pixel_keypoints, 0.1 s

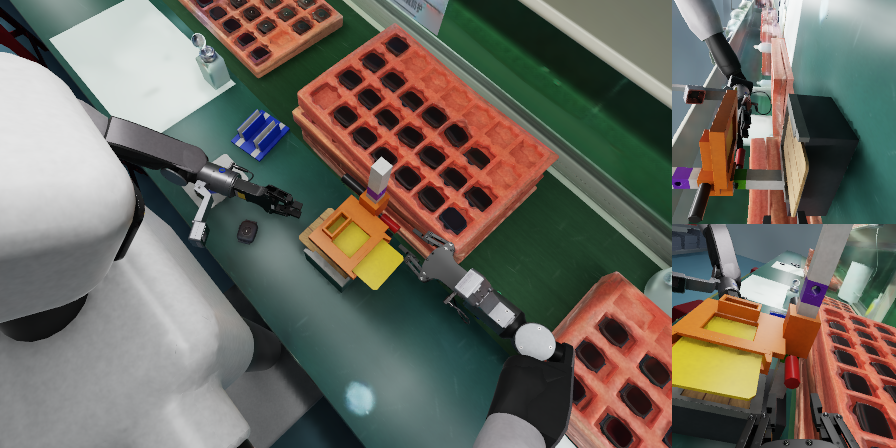R 146 36 728, -69 -61 39, 66 -75 0, 32. L -87 -31 820, 93 36 -4, -12 41 91, 25. Camera 851, 0 -34 -94

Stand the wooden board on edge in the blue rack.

R627591500566545500586511500 L410474522461506508460497514
